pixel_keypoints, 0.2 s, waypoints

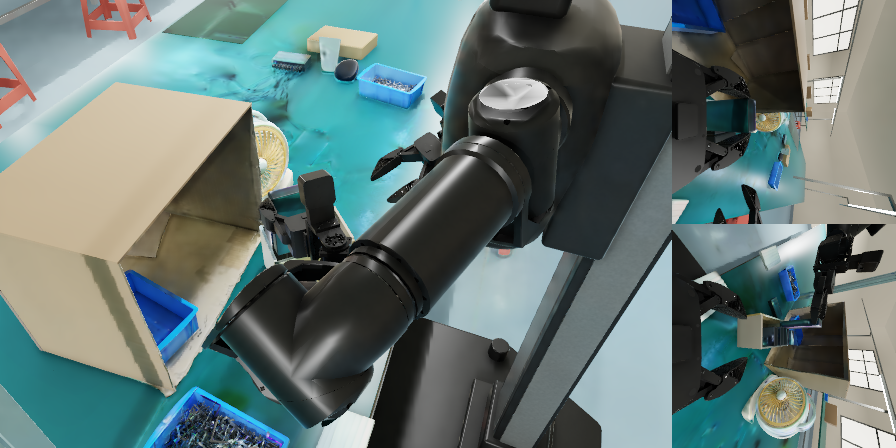R 95 -74 1107, -83 55 3, -40 -64 66, 74. L -92 -51 948, -38 -48 79, 92 -26 28, 64. Camera 872, 0 -73 -69

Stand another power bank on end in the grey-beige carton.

R590403500555470498533429502 L473519517468467513436479519
